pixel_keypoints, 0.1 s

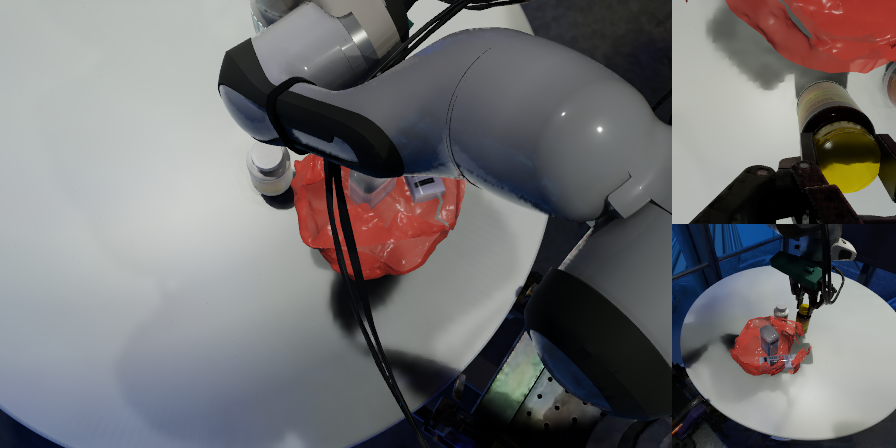R -44 -171 1135, -1 26 97, -61 76 -21, 40. Camera 1184, 0 -25 -97

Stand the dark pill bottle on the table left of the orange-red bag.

R419197496433258492422275500
